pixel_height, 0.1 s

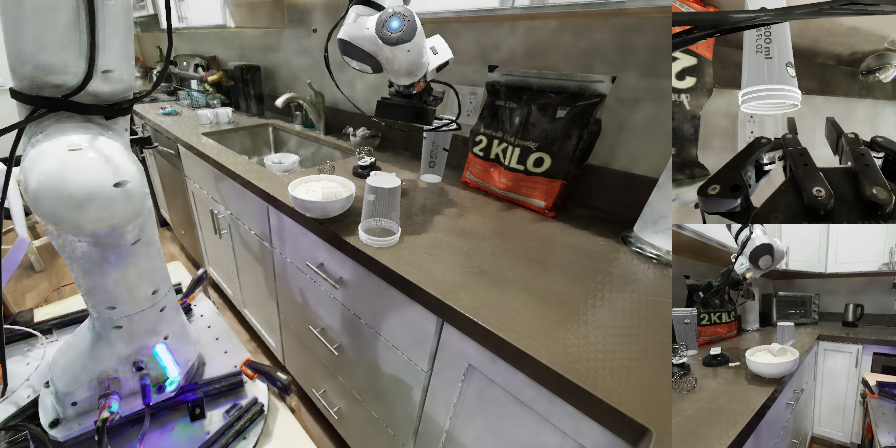R 226 151 911, 37 52 77, -89 -5 45, 33. Camera 380, 0 49 87, 100 -1 0

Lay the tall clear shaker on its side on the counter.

R422108224493496490499
